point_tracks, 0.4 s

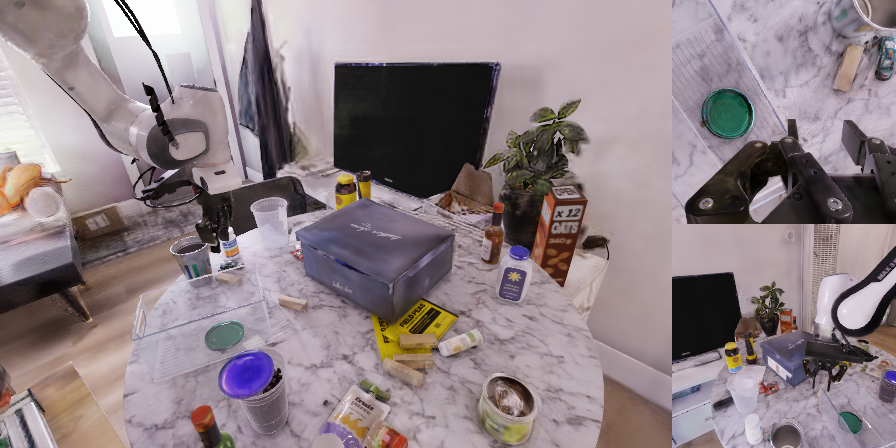R -272 44 781, -7 84 54, 13 -52 84, 44. Camera 575, -7 -88 -47
0: (213.8, 197.6, 0.717)
1: (214.1, 250.8, 0.754)
2: (225.7, 235.2, 0.808)

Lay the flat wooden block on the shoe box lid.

0: (218.3, 205.8, 0.788)
1: (214.0, 253.4, 0.825)
2: (227.8, 239.8, 0.878)
